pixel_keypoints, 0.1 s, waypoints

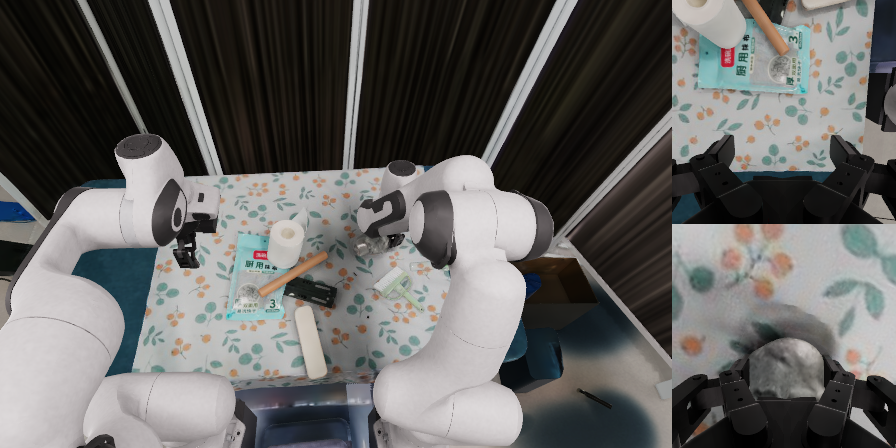R 156 40 1274, -3 56 83, 50 73 -47, 59. L -313 52 900, -1 54 84, 5 84 -53, 85. Camera 1104, 3 -55 -83

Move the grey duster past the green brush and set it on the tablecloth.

R561478454552504451559519466 L346491500
